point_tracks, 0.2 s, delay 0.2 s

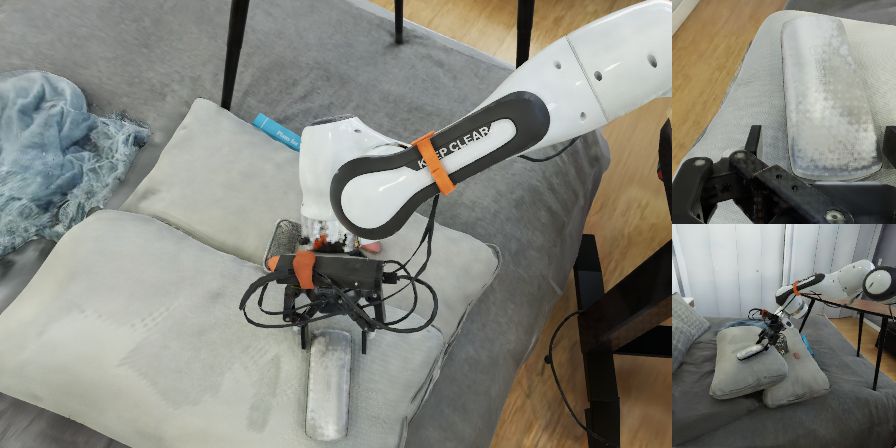R -2 190 894, 2 95 30, -98 -4 20, 88. Camera 682, 0 -45 -89
0: (333.2, 276.1, 0.858)
1: (370.2, 352.8, 0.883)
2: (300.3, 346.9, 0.904)

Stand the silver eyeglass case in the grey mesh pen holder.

0: (332.1, 278.1, 0.859)
1: (353.2, 352.8, 0.891)
2: (311.6, 349.1, 0.902)
